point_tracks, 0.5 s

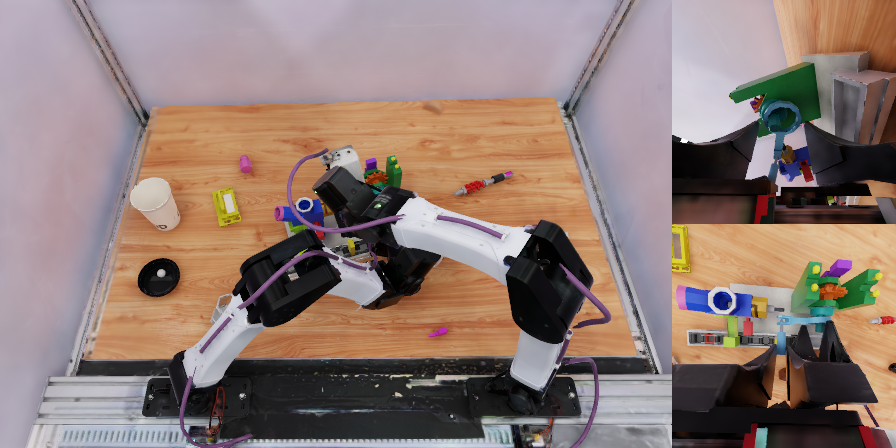R 32 -13 951, -13 -22 97, 94 -34 5, 13. L 100 -26 1027, 1 -73 68, -22 66 72, 72. Camera 955, -4 -51 -86
0: (363.3, 231.5, 0.835)
1: (344.3, 220.1, 0.950)
2: (359.7, 214.5, 0.952)
10: (385.6, 255.1, 0.946)
11: (376.3, 225.9, 1.060)
12: (388.5, 197.1, 0.994)

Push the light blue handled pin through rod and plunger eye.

0: (363.7, 230.9, 0.832)
1: (347.3, 218.2, 0.947)
2: (356.7, 214.8, 0.948)
10: (385.0, 257.0, 0.947)
11: (375.3, 226.7, 1.060)
12: (386.5, 198.3, 0.993)
